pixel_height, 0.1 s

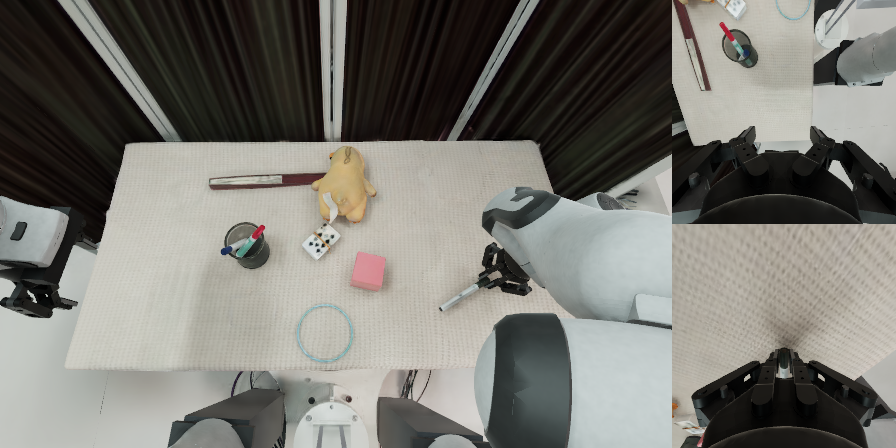R 374 811 173, -22 97 -13, 51 0 -86, 15. L -395 545 122, 0 100 -4, -5 -4 -100, 85. Camera 848, 1 93 36, 100 -2 0

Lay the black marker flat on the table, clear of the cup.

R489280029501499500485 L080274303
